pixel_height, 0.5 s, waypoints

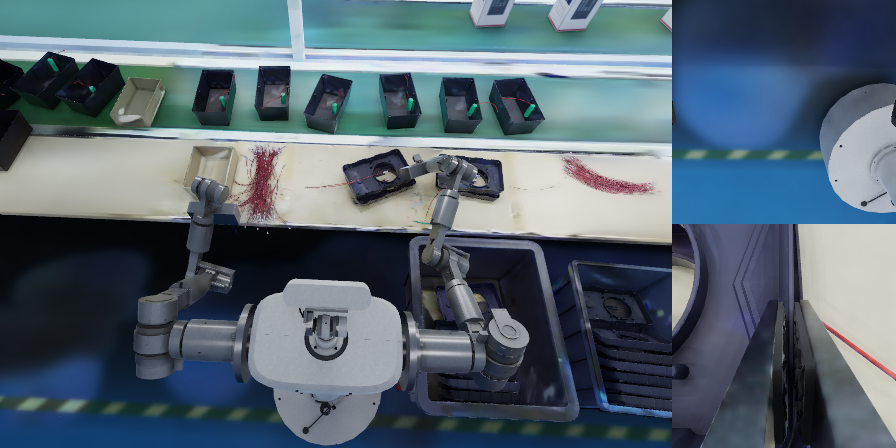R 324 1257 913, -21 82 53, 93 0 38, 2. L -417 1300 648, 0 100 0, 100 0 -5, 94. Camera 1324, 1 89 46, 100 -1 0

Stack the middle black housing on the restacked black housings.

R411166088500500500498 L224230025500500500500
